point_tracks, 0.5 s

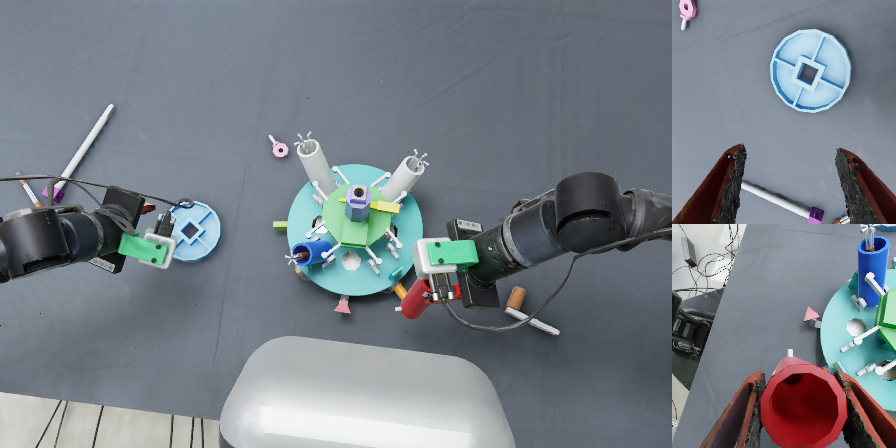R 124 76 779, -59 38 72, -12 -92 38, 34. L -282 -1 882, 19 -10 98, -36 92 16, 47. Camera 1027, 0 -26 -96
0: (507.5, 250.9, 0.693)
1: (437.2, 303.8, 0.769)
2: (429.3, 263.3, 0.789)
10: (92.4, 232.7, 0.765)
11: (133.6, 244.4, 0.888)
12: (147.9, 201.9, 0.877)

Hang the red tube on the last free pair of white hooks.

0: (508.9, 254.2, 0.697)
1: (440.3, 301.9, 0.778)
2: (432.2, 272.3, 0.791)
10: (80.9, 231.3, 0.783)
11: (115.6, 243.6, 0.907)
12: (133.5, 202.6, 0.897)
